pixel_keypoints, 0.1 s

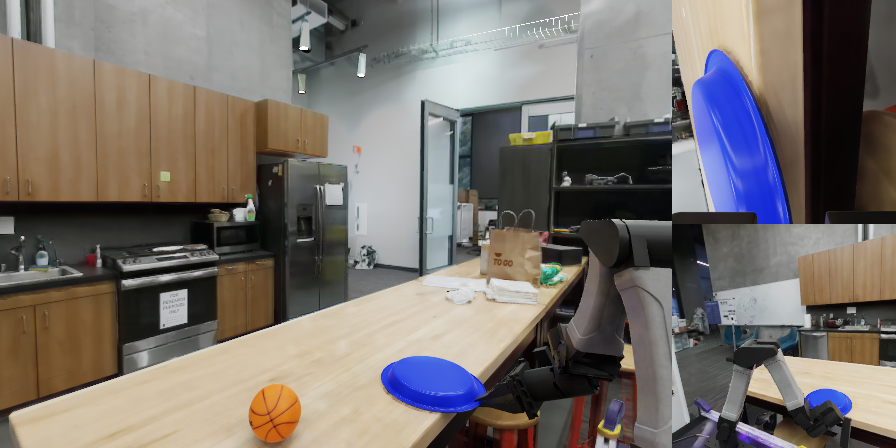R 291 355 711, -67 44 60, 34 90 -28, 5. Camera 406, 2 -100 -7

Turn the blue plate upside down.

R705748502642753501646768503
